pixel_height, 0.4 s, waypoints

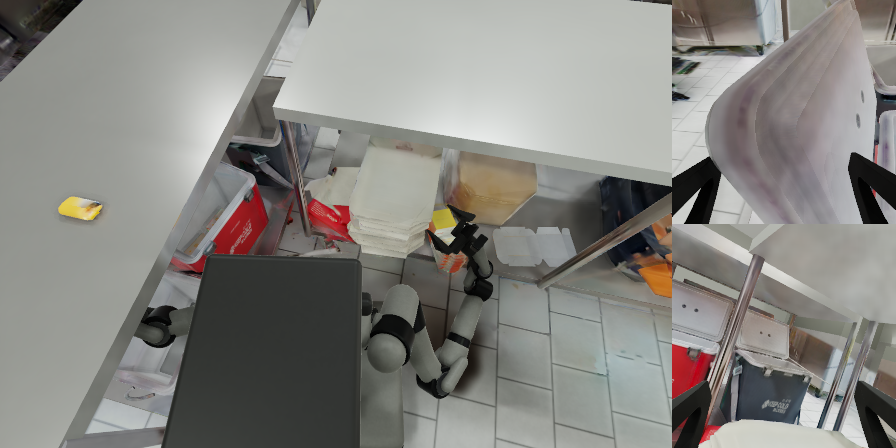R 280 871 475, -75 -44 49, 64 -32 69, 90. L -734 791 540, 4 19 98, 100 7 -5, 81. Camera 1449, -2 88 47, 100 2 0

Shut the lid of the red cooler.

R440220578500501501501 L087188656501500506501
